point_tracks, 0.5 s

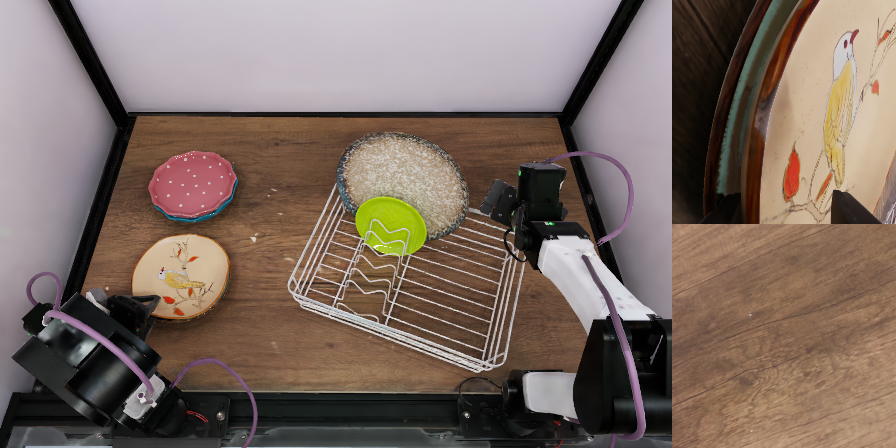R 353 -39 945, 22 -26 94, 90 42 -10, 88. L -357 162 958, 36 -27 89, 25 -90 -37, 29. Camera 935, -1 -54 -84
0: (528.3, 219.0, 0.832)
1: (493.0, 192.1, 0.950)
2: (545.6, 215.3, 0.939)
10: (105.7, 336.2, 0.851)
11: (154.8, 296.5, 0.949)
12: (152.0, 317.4, 0.967)

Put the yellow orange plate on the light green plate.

0: (528.3, 218.9, 0.832)
1: (493.1, 191.9, 0.950)
2: (545.6, 215.1, 0.939)
10: (84.3, 342.0, 0.804)
11: (138.4, 300.4, 0.903)
12: (135.5, 323.0, 0.921)
